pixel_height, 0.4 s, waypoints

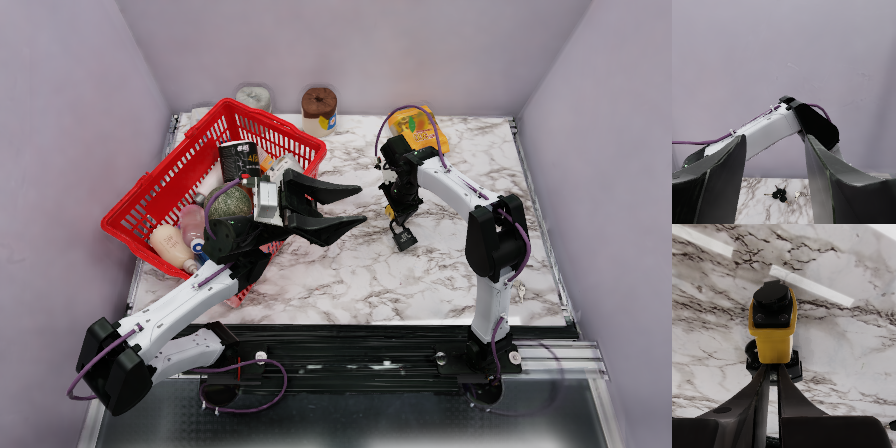R 191 907 507, -7 99 14, 90 0 44, 7. L 39 523 316, 83 -55 7, 12 6 -99, 48. Camera 973, 2 88 47, 100 -2 0

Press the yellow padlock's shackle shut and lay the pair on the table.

R401224050491499495493 L354204451500500500501
